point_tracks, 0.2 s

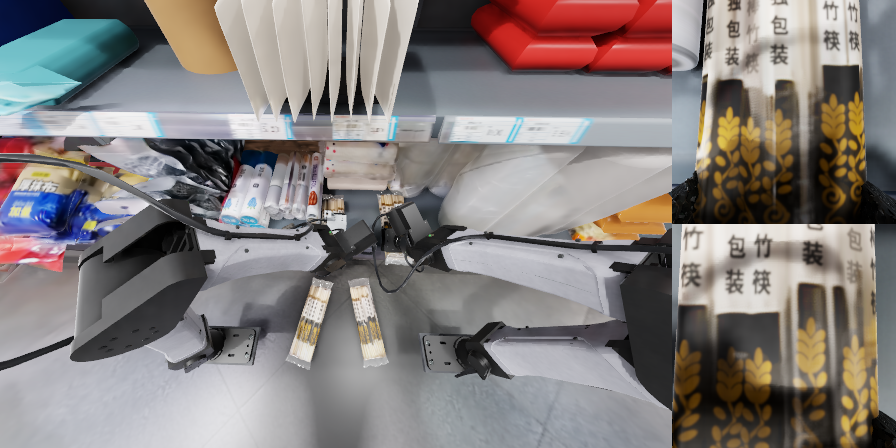R 191 44 605, 5 -4 100, 100 1 -5, 68. L -11 60 597, -4 -7 100, 100 5 5, 68. Camera 740, 0 -50 -87
0: (407.9, 242.8, 0.485)
1: (381.5, 237.6, 0.607)
2: (409.3, 237.8, 0.603)
10: (333.6, 251.0, 0.477)
11: (346.2, 243.7, 0.599)
12: (318.5, 242.3, 0.595)

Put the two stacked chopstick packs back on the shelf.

0: (406.0, 240.0, 0.487)
1: (385.6, 234.1, 0.607)
2: (400.2, 234.3, 0.606)
10: (337.1, 248.3, 0.484)
11: (344.5, 240.8, 0.603)
12: (329.7, 240.3, 0.603)
